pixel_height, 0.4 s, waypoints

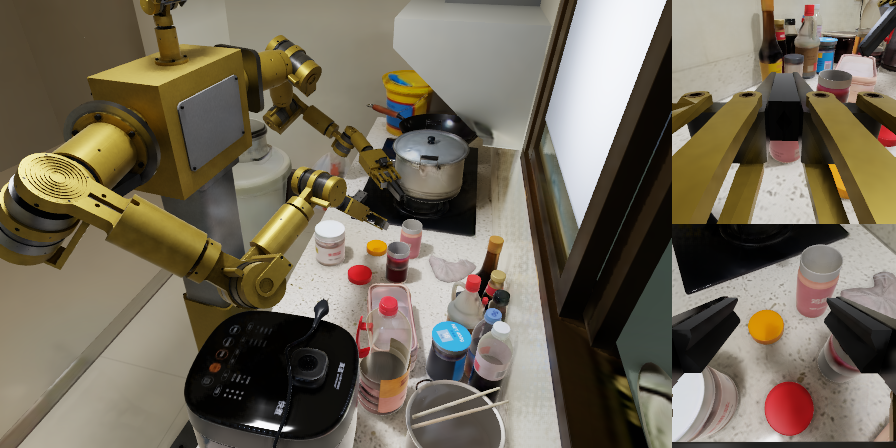R 111 706 1049, 48 66 58, 75 3 -66, 68. L 200 705 1194, 37 18 -91, -93 1 -38, 0. Camera 873, 0 56 83, 100 0 0

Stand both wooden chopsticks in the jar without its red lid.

R373219237495513507493 L400195168500500500500
